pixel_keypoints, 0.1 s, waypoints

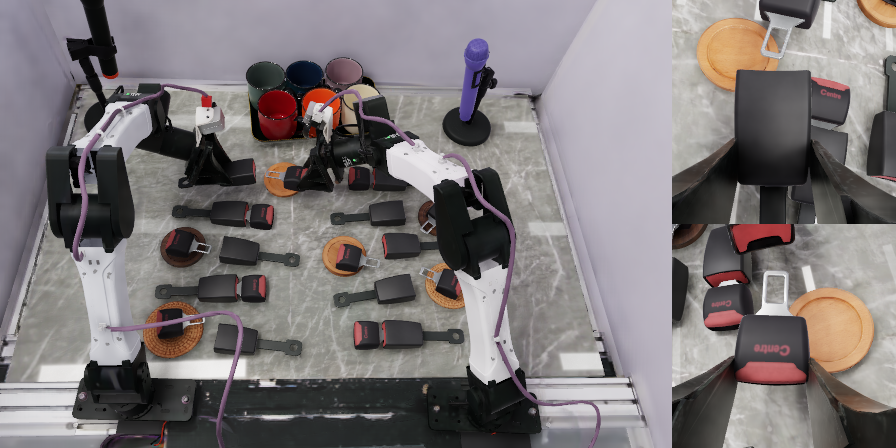R -64 -103 1058, -93 14 33, 12 -74 66, 50. L -220 -112 1044, 87 21 44, 13 77 -62, 49. Camera 963, 6 -49 -87

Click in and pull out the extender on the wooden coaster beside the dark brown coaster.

R514403527460419547463404516 L327385530384416552384402522
